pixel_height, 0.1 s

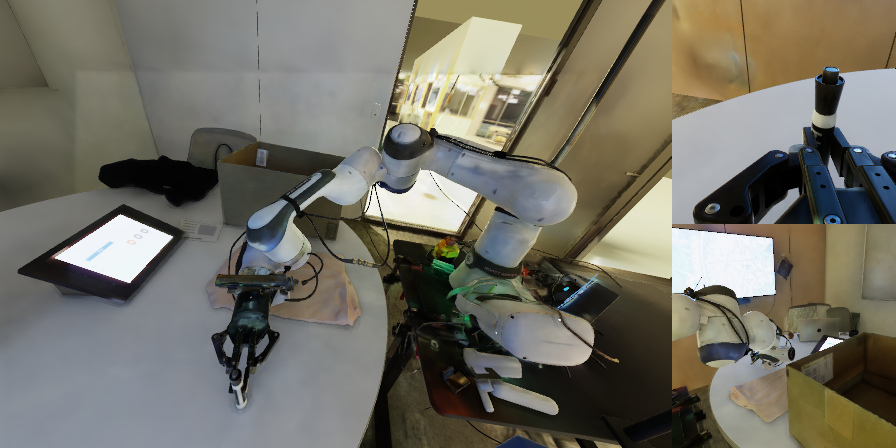R -103 470 177, 13 27 -95, -99 0 -13, 17. Camera 513, 8 52 85, 99 -15 0

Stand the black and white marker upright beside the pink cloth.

R240384041500499500533
